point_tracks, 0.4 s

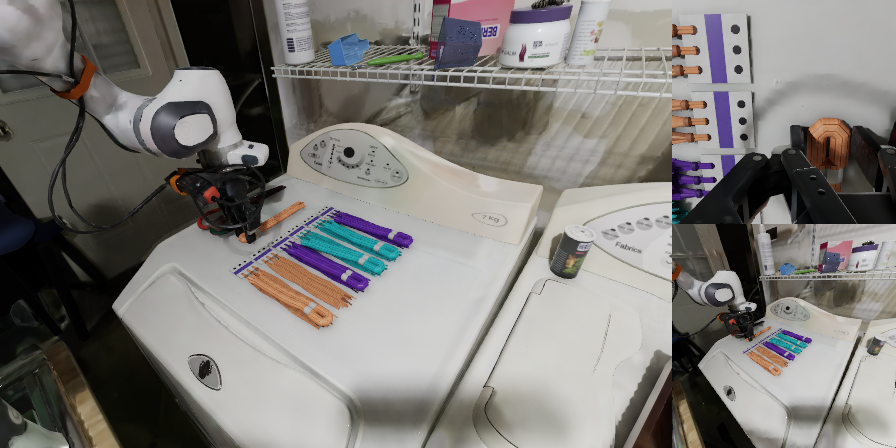R -205 24 753, 9 84 54, -74 -31 60, 41. Camera 446, -8 -82 -57
0: (231.7, 187.0, 0.688)
1: (253.5, 239.1, 0.734)
2: (237.8, 230.3, 0.771)

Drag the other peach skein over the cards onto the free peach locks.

0: (233.5, 187.3, 0.689)
1: (254.7, 238.1, 0.741)
2: (239.6, 229.3, 0.774)
